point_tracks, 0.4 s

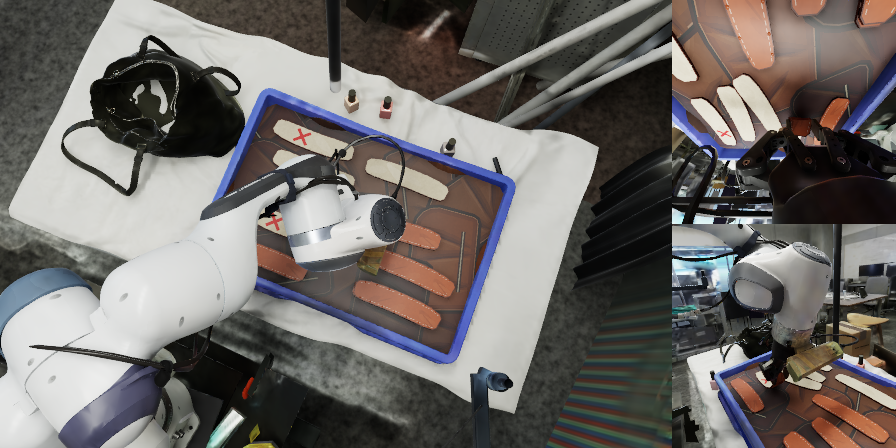R -53 10 1178, -39 5 92, -36 91 -20, 41. Camera 1272, 0 -22 -97
0: (332.5, 226.6, 1.068)
1: (315.6, 215.6, 1.184)
2: (304.5, 242.7, 1.172)

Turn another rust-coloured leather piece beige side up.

0: (334.9, 226.7, 1.073)
1: (319.3, 212.5, 1.191)
2: (305.2, 246.7, 1.175)
